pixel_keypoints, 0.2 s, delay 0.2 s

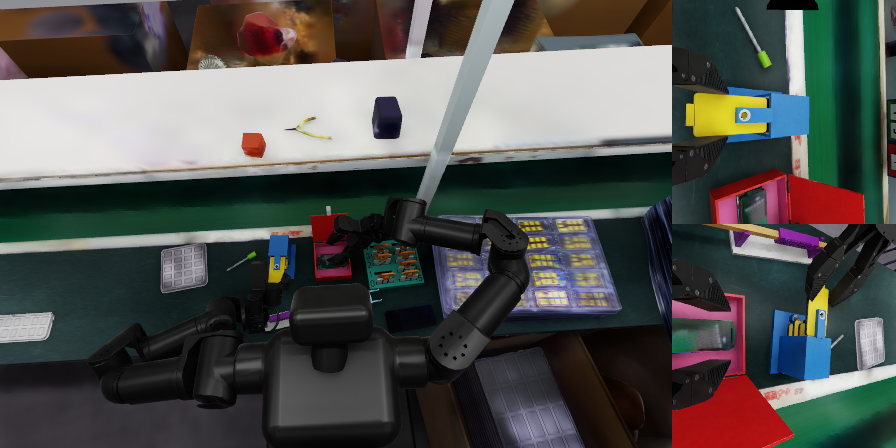R -18 93 1278, -60 40 69, -7 -89 46, 58. L -197 174 1248, 2 -21 98, 100 0 -2, 49. Camera 1274, -2 -46 -89

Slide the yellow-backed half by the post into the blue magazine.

R517521500496559498494523502 L433594505448573504433574504
